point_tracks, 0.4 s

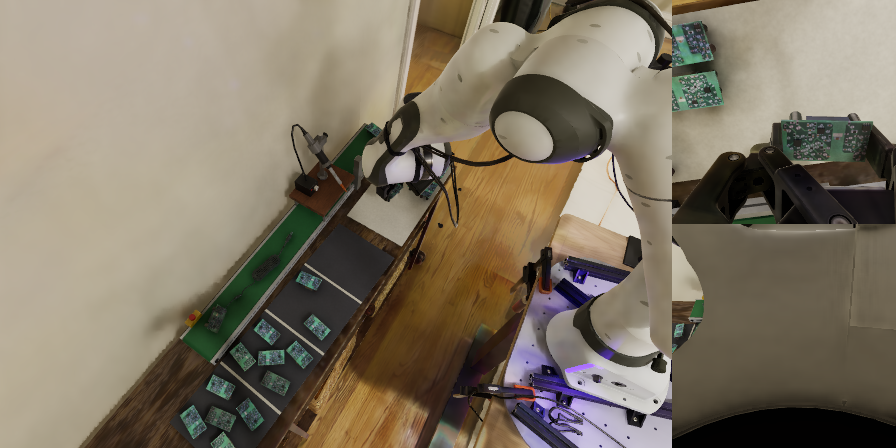R 158 -94 1107, -4 46 89, -70 62 -36, 61. Camera 993, 0 -51 -86
0: (400.1, 165.4, 1.001)
1: (401.3, 182.2, 1.122)
2: (382.7, 199.3, 1.093)

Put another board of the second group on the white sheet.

0: (407.3, 148.0, 1.036)
1: (401.6, 170.0, 1.151)
2: (394.2, 179.0, 1.133)
